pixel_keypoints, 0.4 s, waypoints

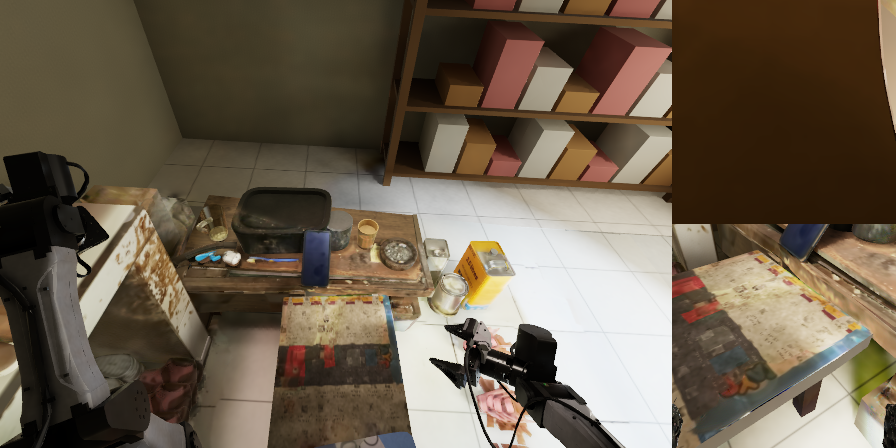R 248 281 739, -79 -14 60, 55 -58 60, 93. L -486 37 563, -64 17 75, 58 -53 61, 65. Camera 1132, 4 -69 -72

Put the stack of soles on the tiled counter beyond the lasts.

R662711500596712497614650502 L234519531260512526214551542
